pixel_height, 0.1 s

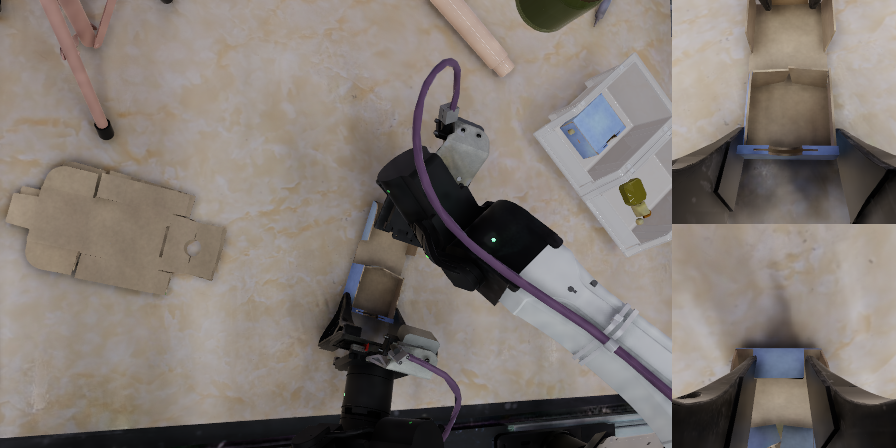R 256 674 59, 13 90 41, 96 -1 -29, 39. L 214 680 -74, 26 35 90, 96 1 -28, 71. Camera 703, 24 97 6, 97 -24 0

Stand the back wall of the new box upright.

R401211029500500500508 L370308023500500500493
